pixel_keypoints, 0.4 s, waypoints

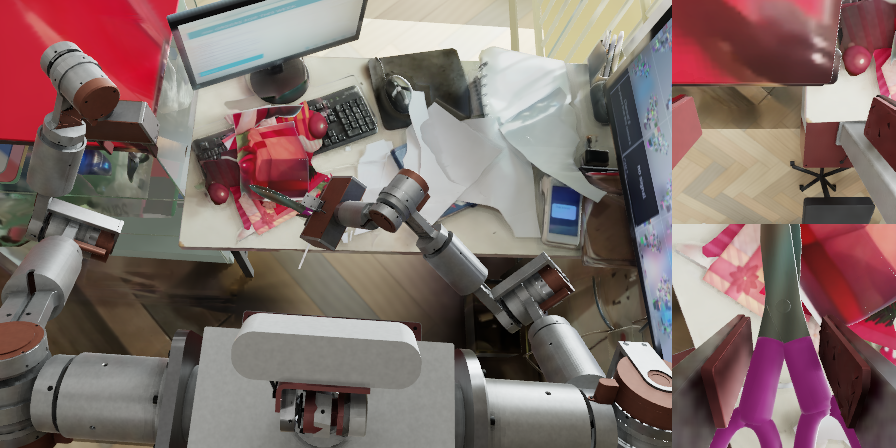R -67 -33 1221, -52 -7 85, 45 -87 20, 34. L -414 -152 1094, -2 31 95, 100 7 -1, 84. Camera 1236, 2 -33 -94

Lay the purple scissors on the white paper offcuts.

R550460514518464517522452512 L274347501322393501272388501
